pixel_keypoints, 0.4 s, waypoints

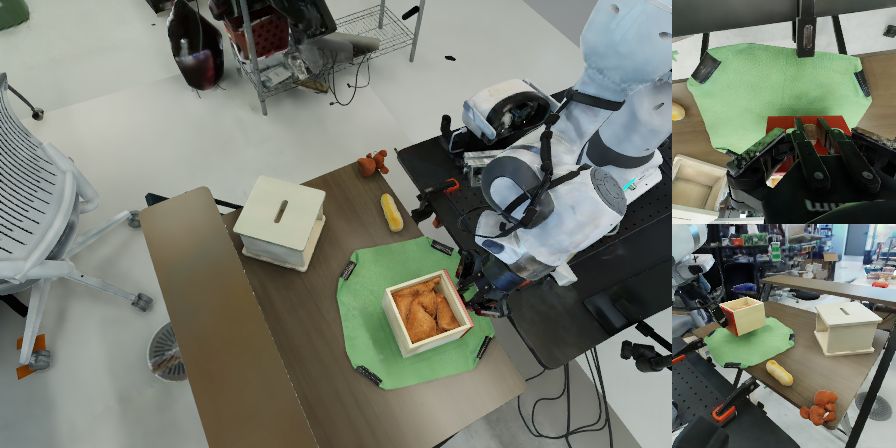R 240 146 803, -33 55 76, 33 83 -46, 24. Camera 842, 0 -50 -86

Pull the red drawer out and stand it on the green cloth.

R661584518620620508625635521
